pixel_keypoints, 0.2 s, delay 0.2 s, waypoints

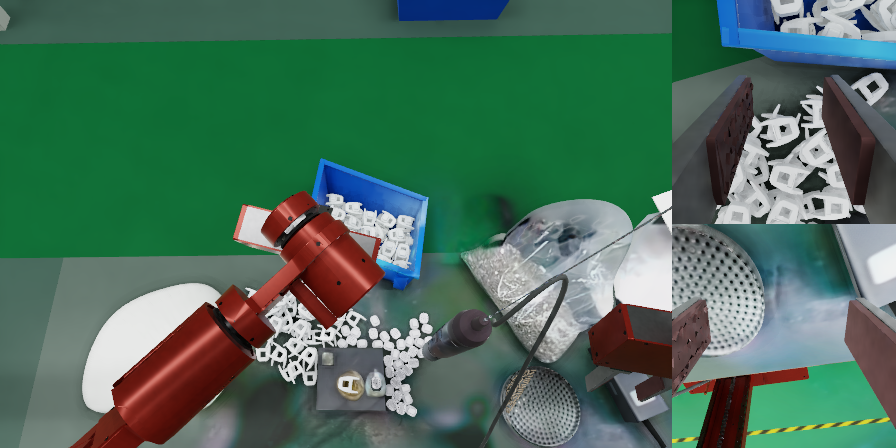R 378 217 596, -4 61 79, 98 17 -8, 59. L -27 43 666, 4 15 99, 97 24 -7, 31. Camera 739, -1 -38 -92

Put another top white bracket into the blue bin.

R837690501748732500813750500 L429554526455585517426593507
